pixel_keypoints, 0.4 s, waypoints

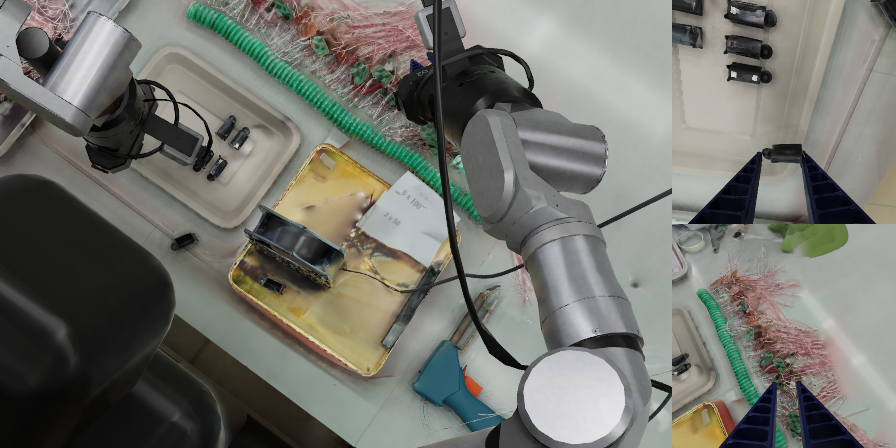R 103 -195 1028, -29 -51 81, 91 -41 8, 20. L -275 -109 1182, 0 18 98, -39 91 -17, 36. Camera 1197, 0 -17 -98

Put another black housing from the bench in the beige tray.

R628315500573265500599247500 L327310507334375507354330506
